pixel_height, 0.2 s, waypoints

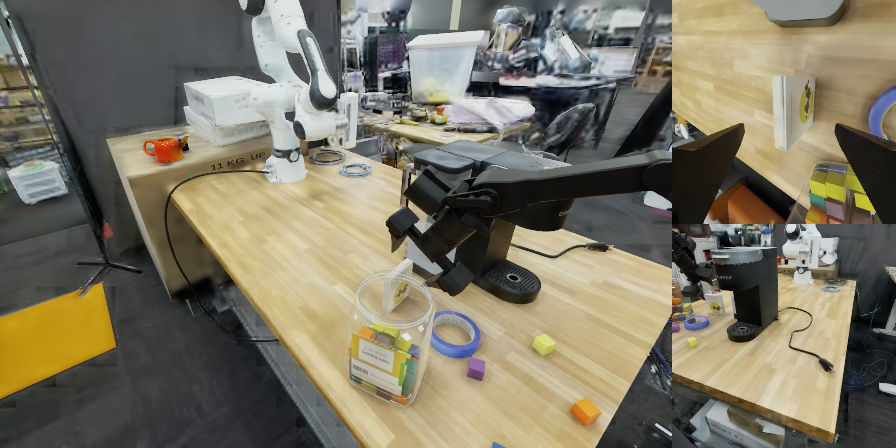R 146 416 545, -33 85 41, 62 52 -58, 86. Camera 541, -1 50 87, 100 2 0

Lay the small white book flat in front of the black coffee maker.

R398275080500500501500
